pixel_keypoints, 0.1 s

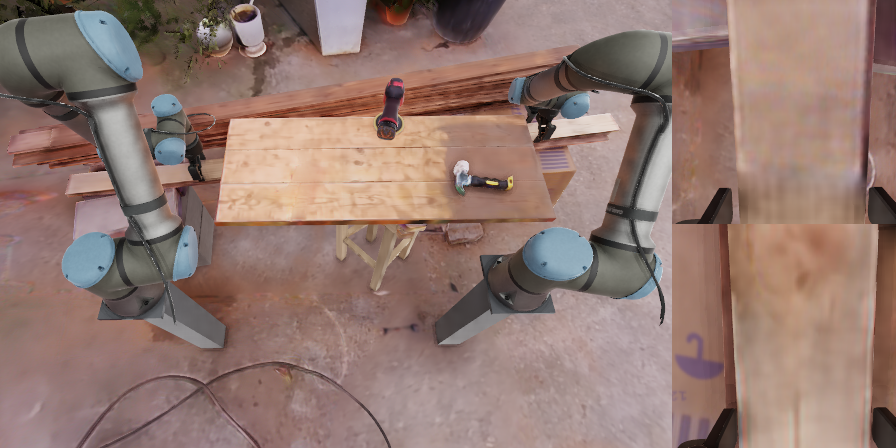R 729 -341 1404, -1 45 89, -13 -89 44, 87. L -469 -190 1324, 0 45 89, -14 -88 45, 88. Camera 1667, 0 -45 -89

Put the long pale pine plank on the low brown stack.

R710329500700383498689346501 L356388499368401499367439499
